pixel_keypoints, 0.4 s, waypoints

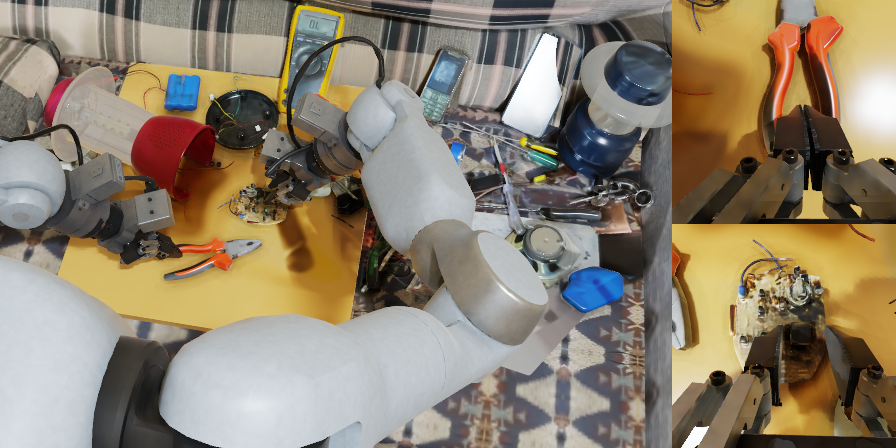R -101 -48 1296, -56 29 78, 24 -84 48, 30. L -233 43 1227, 48 32 82, 25 84 -48, 4. Camera 1121, 0 -50 -87

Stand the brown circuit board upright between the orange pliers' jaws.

R475416501430473501438438500 L285506501343553502341536500
